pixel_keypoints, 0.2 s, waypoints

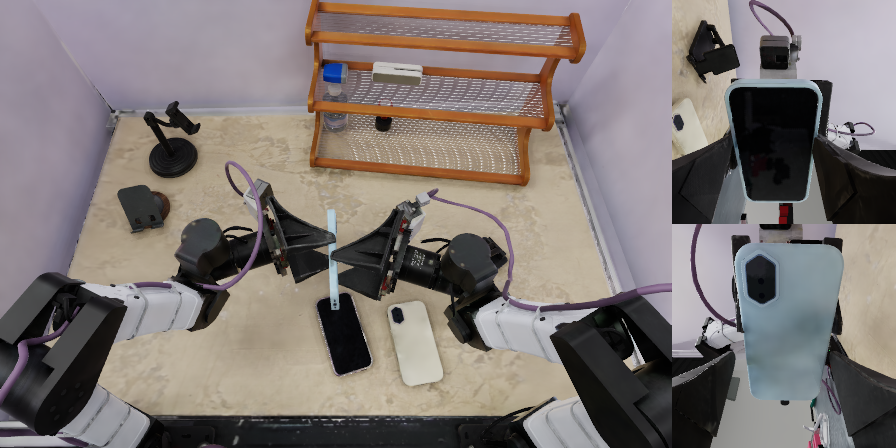R 8 64 656, -94 -28 18, 3 47 88, 91. L -14 37 677, 94 -31 16, -2 -50 -87, 75. Camera 802, -2 -48 -88

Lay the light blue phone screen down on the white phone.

R577594508502535508505579511 L420569500490518517493547485
